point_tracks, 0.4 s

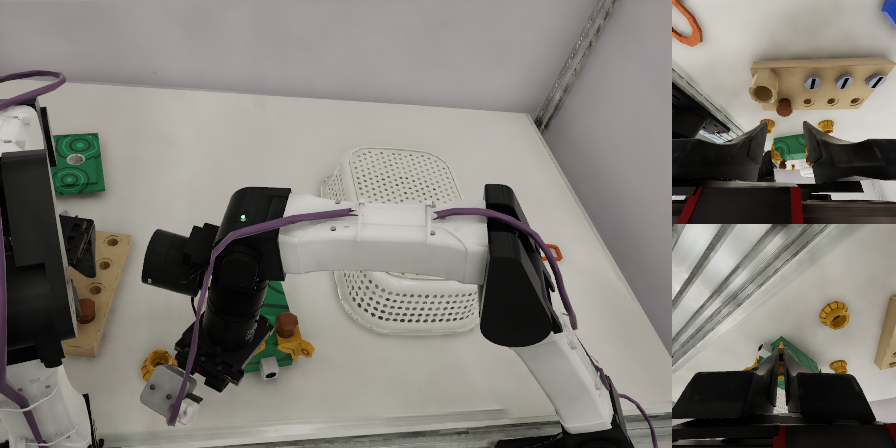R -127 170 743, -26 76 59, -88 -45 19, 8. L -325 81 751, -19 68 71, 1 -72 70, 58. Camera 731, 19 -68 -71
0: (249.9, 294.8, 0.672)
1: (242.3, 367.9, 0.741)
2: (223.3, 356.9, 0.746)
10: (62.5, 223.6, 0.666)
11: (84.2, 265.4, 0.778)
12: (64.7, 315.2, 0.723)

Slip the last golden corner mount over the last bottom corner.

0: (248.6, 296.5, 0.674)
1: (239.4, 367.1, 0.744)
2: (225.8, 359.2, 0.748)
10: (62.5, 223.6, 0.666)
11: (84.3, 265.3, 0.778)
12: (64.7, 315.4, 0.723)
